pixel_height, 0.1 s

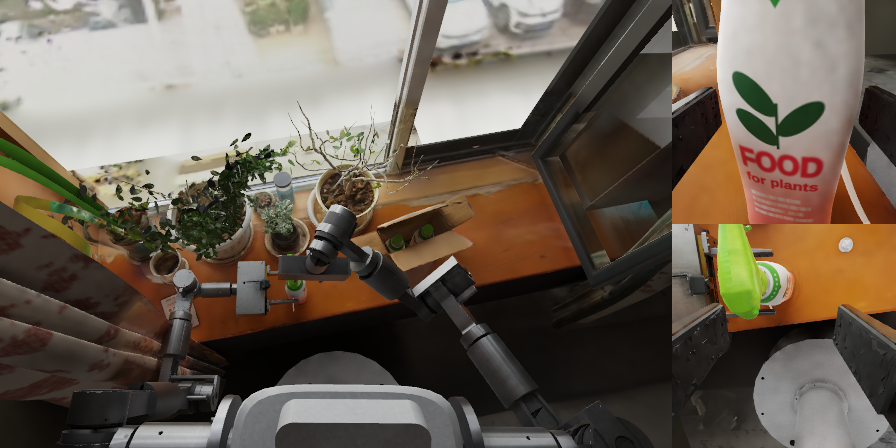R -66 1029 316, -15 98 13, 99 15 3, 60. L -121 1213 342, 99 10 7, 7 1 -100, 79. Camera 1309, 1 91 42, 100 -1 0

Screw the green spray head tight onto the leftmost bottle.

R323270317500501500500 L278285132500500500501
